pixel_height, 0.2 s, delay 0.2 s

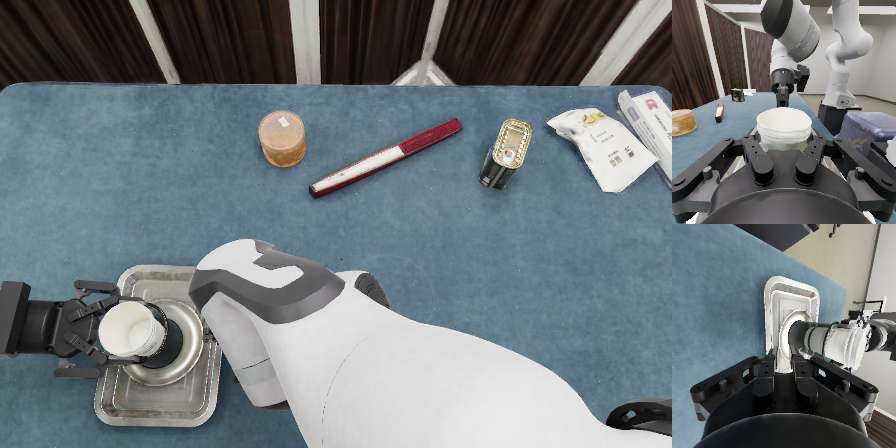R -176 773 123, -67 74 1, -74 -67 1, 18. L -288 730 124, 99 14 -2, -2 0 -100, 68. Camera 848, 1 93 37, 100 -1 0

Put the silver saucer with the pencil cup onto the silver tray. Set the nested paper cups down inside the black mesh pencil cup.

R219336075500500500499 L135331117500500500517
